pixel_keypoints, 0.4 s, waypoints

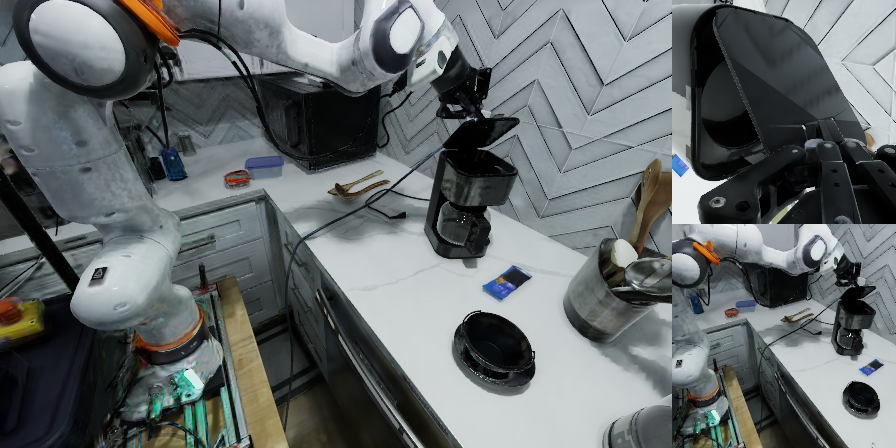R 318 -237 613, 72 50 48, 67 -67 -31, 1. Camera 519, -2 -82 -57

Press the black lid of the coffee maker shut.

R613320491636384497647370493
